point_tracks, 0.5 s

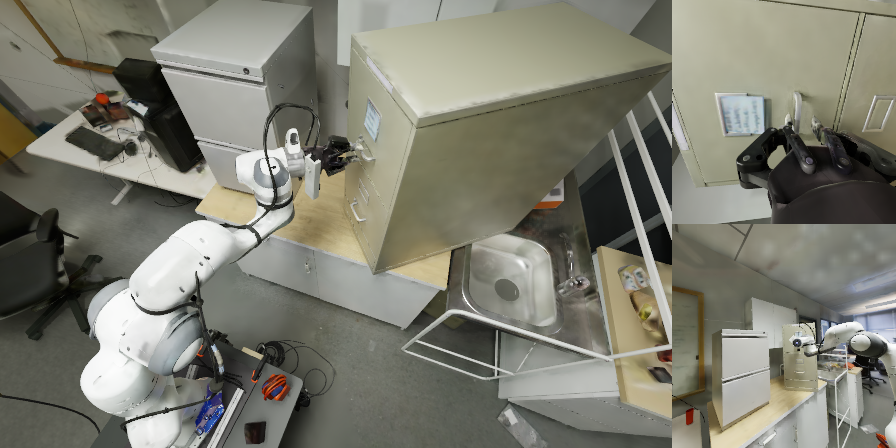R 76 -212 835, 94 -21 27, -11 58 81, 42. Camera 1224, 0 -56 -83
0: (323.2, 159.6, 0.803)
1: (362.9, 145.6, 0.811)
2: (359.3, 161.6, 0.860)

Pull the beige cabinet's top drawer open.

0: (325.4, 156.9, 0.808)
1: (363.5, 148.5, 0.833)
2: (362.3, 153.7, 0.849)
